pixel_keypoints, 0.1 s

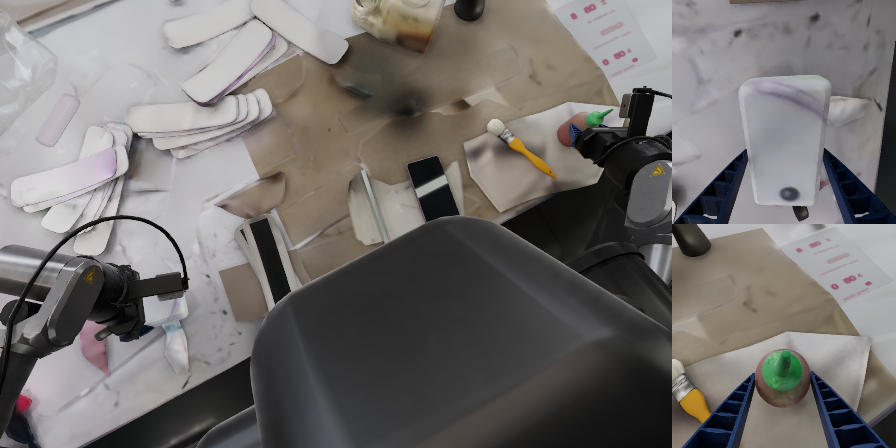R 521 -199 876, 0 -57 82, 100 0 0, 53. L -368 164 813, 5 32 94, 29 90 -32, 70. Camera 905, 0 -17 -99

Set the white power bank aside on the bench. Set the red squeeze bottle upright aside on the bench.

R791388468743349472772349471 L276613499313656502307601496
